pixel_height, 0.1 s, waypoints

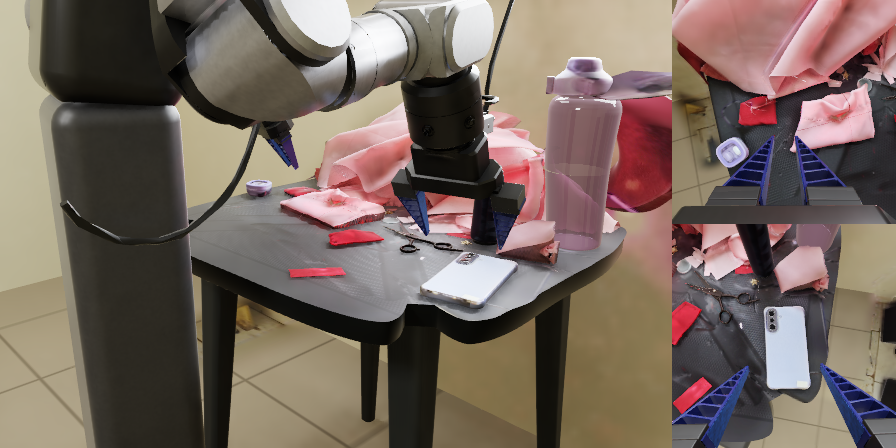R 170 251 770, 26 88 39, 83 0 -55, 103. L -89 242 1208, 46 85 24, 47 0 -88, 33. Camera 330, 0 29 96, 100 0 0

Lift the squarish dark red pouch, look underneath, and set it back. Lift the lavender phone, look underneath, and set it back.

R468240069495497503500 L300167074495496509498
